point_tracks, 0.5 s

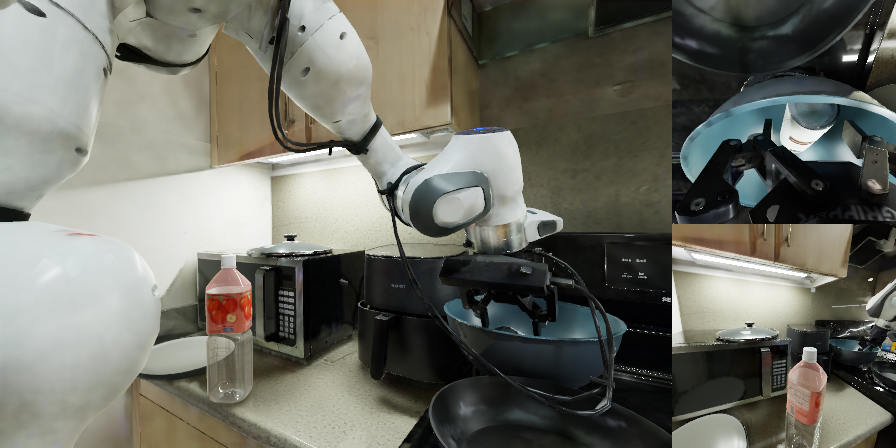R 298 182 556, 29 91 31, -76 2 65, 75. Camera 316, -1 -100 0
0: (501.5, 269.8, 0.519)
1: (543.2, 336.2, 0.525)
2: (481.6, 325.6, 0.587)

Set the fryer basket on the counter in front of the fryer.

0: (456.9, 224.4, 0.541)
1: (496.0, 288.9, 0.549)
2: (441.1, 282.7, 0.609)
